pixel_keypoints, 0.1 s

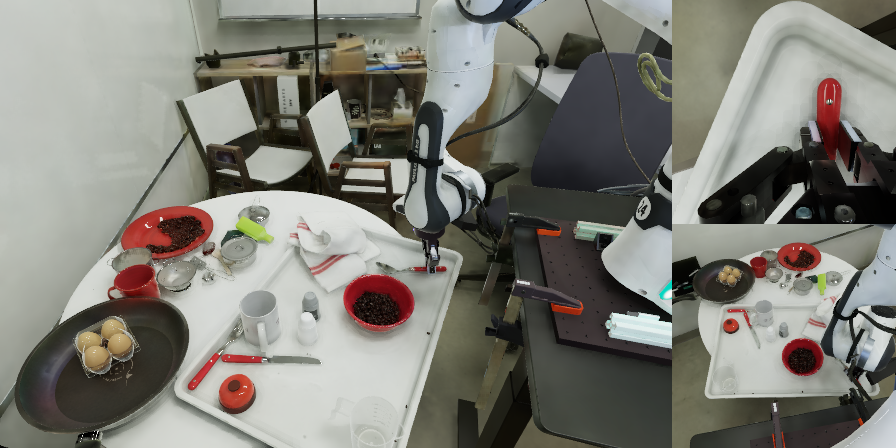R 250 113 1039, 16 82 56, 1 56 -83, 16. Camera 731, 0 -80 -59

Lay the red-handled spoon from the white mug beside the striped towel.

R589508504588557501590565513
